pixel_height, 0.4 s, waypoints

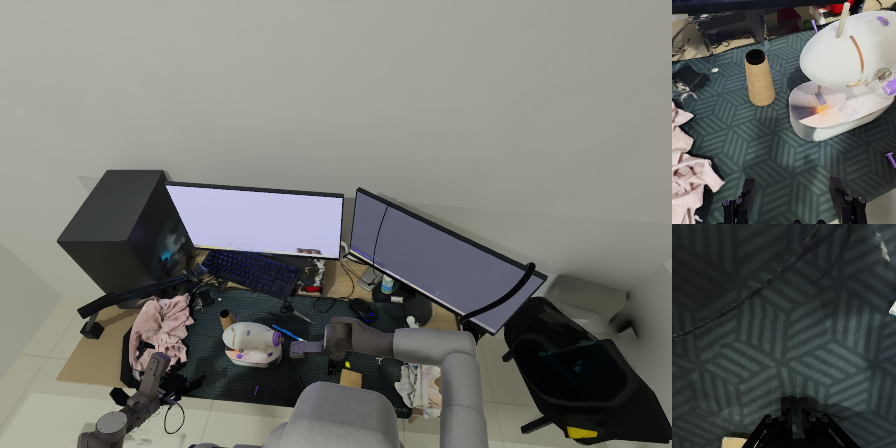R 20 1157 392, -7 100 0, 5 1 100, 8. L -404 1043 336, 37 59 72, 90 -1 -44, 70. Camera 1168, 2 73 68, 100 -3 0

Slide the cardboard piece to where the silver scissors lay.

R334367032500500500502
